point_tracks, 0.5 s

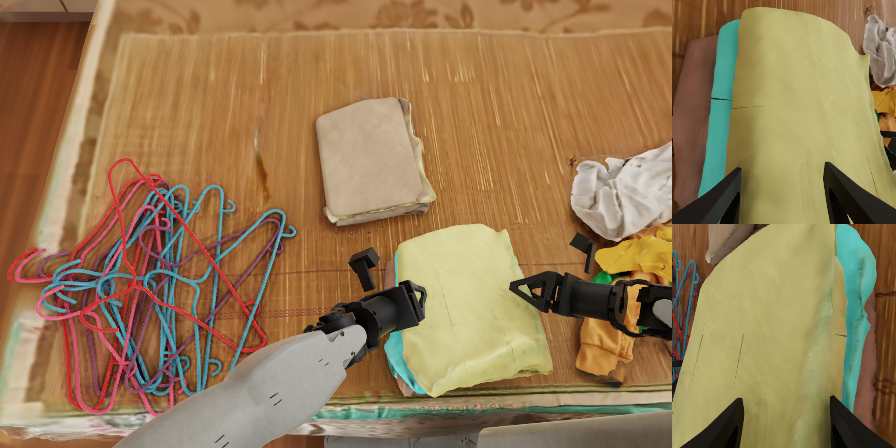R 330 114 842, -69 -7 72, 69 24 69, 50. L 129 127 827, 59 -16 79, 72 -34 -61, 49. Base. Head 0 65. Camera 914, 3 -42 -91
0: (597.0, 301.1, 0.755)
1: (514.6, 285.5, 0.818)
2: (531.3, 291.3, 0.866)
10: (373.5, 319.4, 0.732)
11: (426.7, 292.4, 0.806)
12: (394.6, 302.4, 0.848)
base: (0.000, 0.000, 0.000)
head: (0.000, 1.138)

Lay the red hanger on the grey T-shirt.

0: (651.8, 281.4, 0.716)
1: (561.0, 265.3, 0.778)
2: (575.9, 272.9, 0.826)
10: (335.3, 310.7, 0.687)
11: (390.4, 284.4, 0.768)
12: (366.1, 293.1, 0.798)
head: (0.000, 1.139)
